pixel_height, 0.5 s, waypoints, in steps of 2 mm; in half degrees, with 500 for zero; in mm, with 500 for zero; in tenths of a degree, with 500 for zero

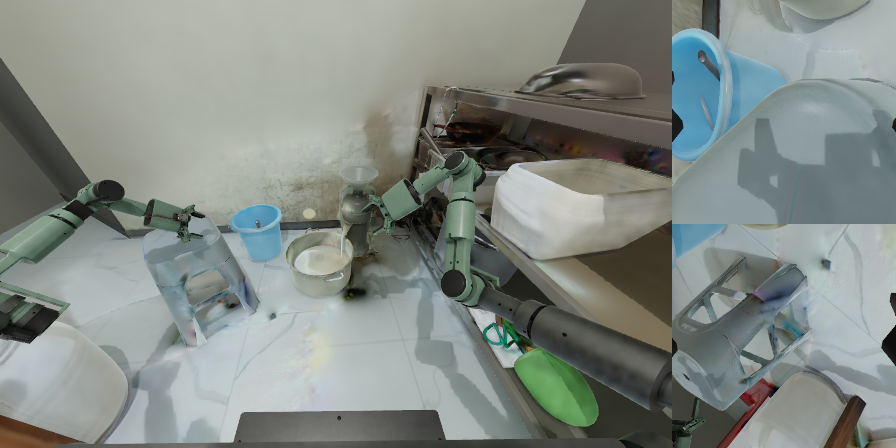R 111 453 643, -59 76 28, 39 57 -72, 75. L -558 524 725, 37 74 56, 8 58 -81, 75. Base. Camera 1129, -1 58 81, 100 2 0

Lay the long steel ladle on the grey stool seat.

R369222338500500500500 L203227302500500500500 B523510492
